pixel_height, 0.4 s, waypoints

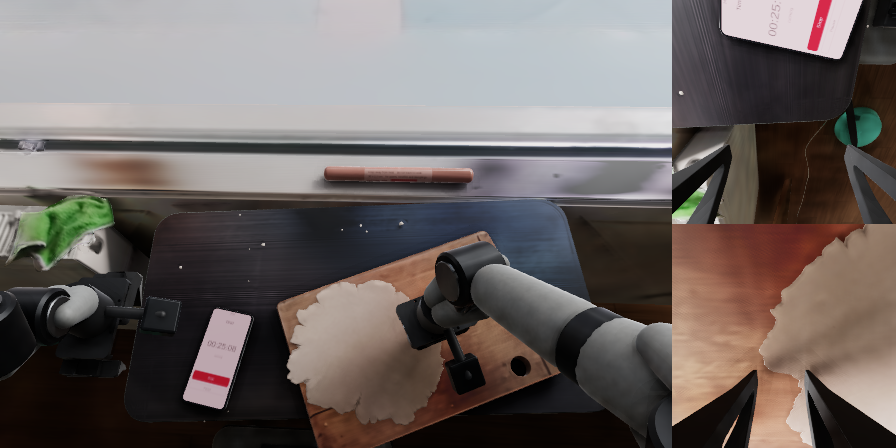R 117 718 166, 0 100 0, -94 0 -34, 37. L -330 616 139, -1 100 -3, -2 -3 -100, 89. Camera 750, -4 89 45, 100 5 0

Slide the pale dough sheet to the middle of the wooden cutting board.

R428328032500500500491
